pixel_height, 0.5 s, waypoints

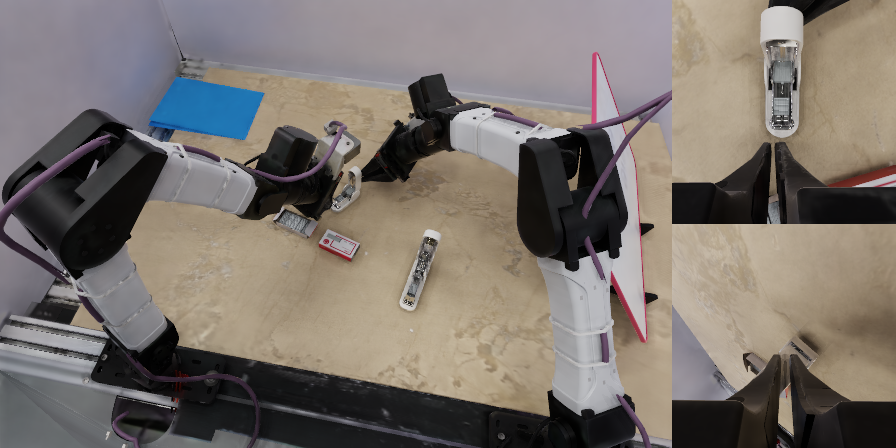R 60 668 554, -57 76 31, 65 65 -40, 7. L -15 674 489, 52 66 54, 71 1 -70, 4. Camera 711, 0 84 54, 100 0 0

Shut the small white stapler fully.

R368165067502500501499 L331194056506501493499
